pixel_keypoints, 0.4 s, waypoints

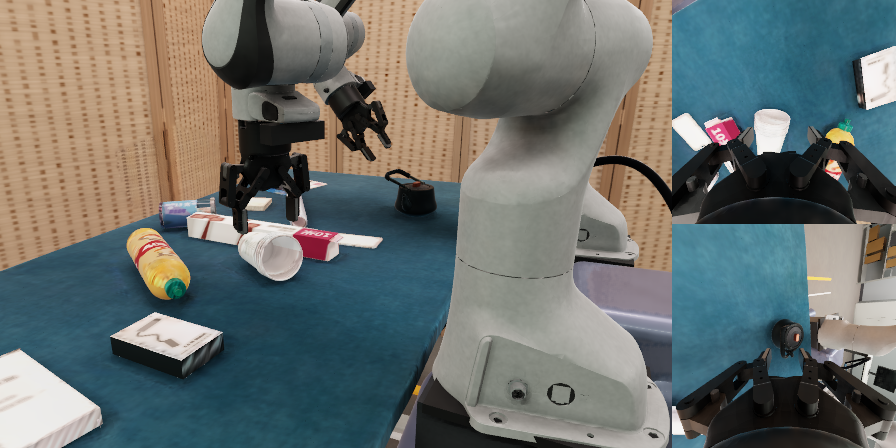R 95 -175 1174, 54 84 -12, 63 -49 -60, 44. L -103 -2 766, -1 95 31, -73 21 -65, 85. Camera 325, -1 -95 -30

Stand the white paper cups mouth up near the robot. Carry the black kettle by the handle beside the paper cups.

R513325500531400502551374498 L433378536405501544466484525
